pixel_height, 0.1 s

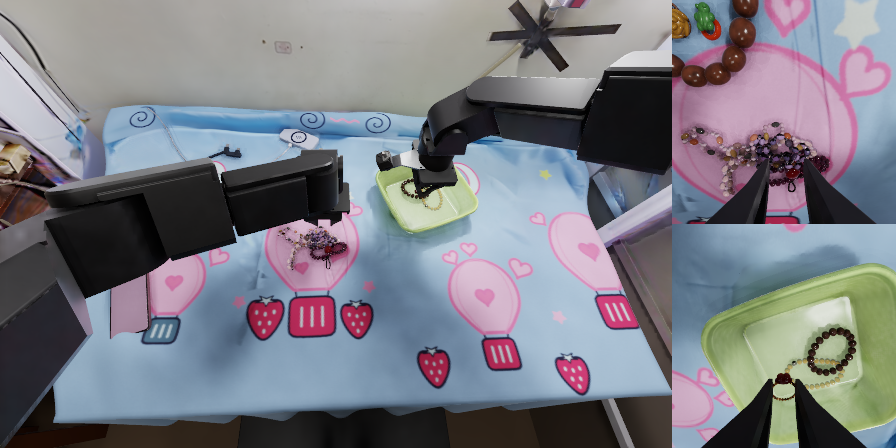R 179 503 367, 0 100 0, -3 0 100, 17. L -24 547 315, 1 100 -1, 100 -1 1, 26. Base. Camera 599, 0 87 49, 100 0 0

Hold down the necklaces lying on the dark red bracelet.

R422187092502501502493 L325224040502503499501 B500500500
